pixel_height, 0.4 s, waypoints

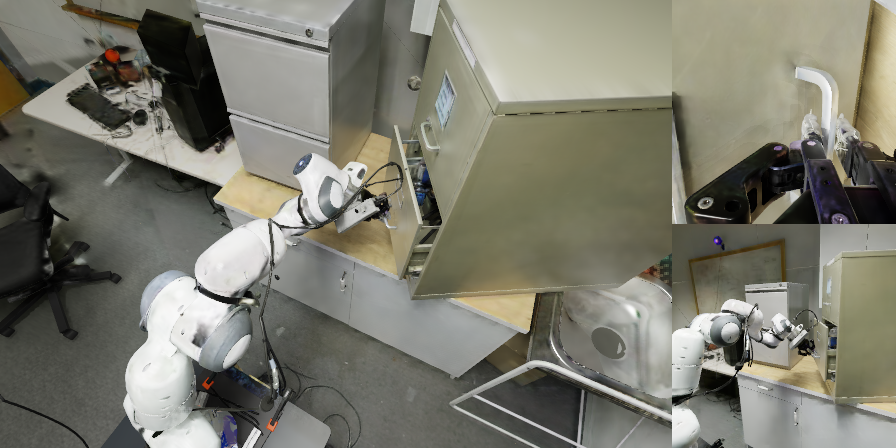R 153 883 644, 69 72 5, -72 70 -6, 12. Camera 1104, 0 82 57, 100 0 0

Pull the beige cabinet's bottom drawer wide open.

R358218222500502498488
